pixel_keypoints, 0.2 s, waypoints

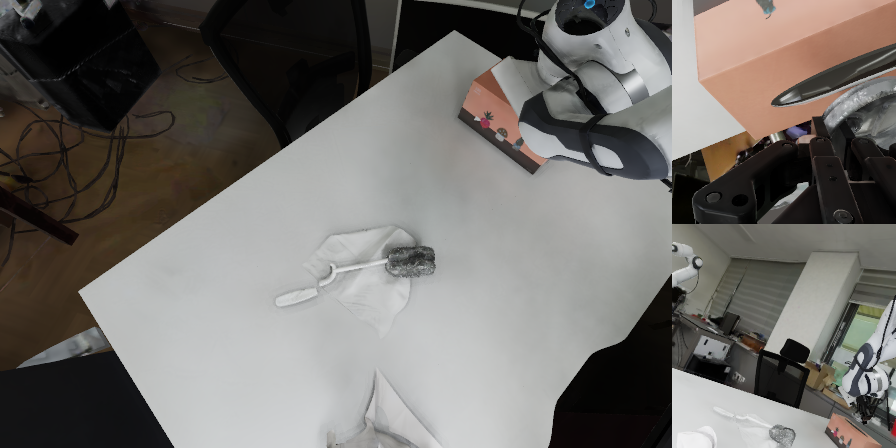R 449 -271 741, 43 -3 90, -39 -91 16, 12. Camera 722, 0 -45 -89

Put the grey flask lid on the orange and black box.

R726271500721308501717296499
